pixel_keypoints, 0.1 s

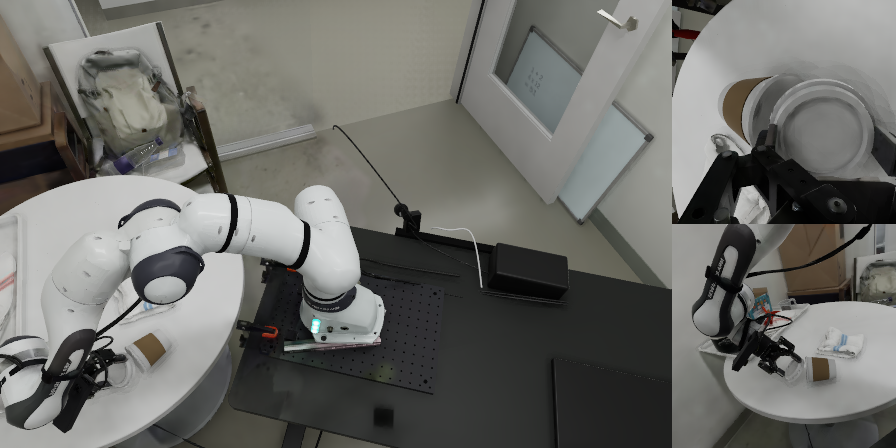R -554 373 1215, 50 13 86, -51 84 17, 77. Camera 1254, 1 -59 -80

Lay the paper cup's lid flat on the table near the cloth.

R241719493290708503273742486
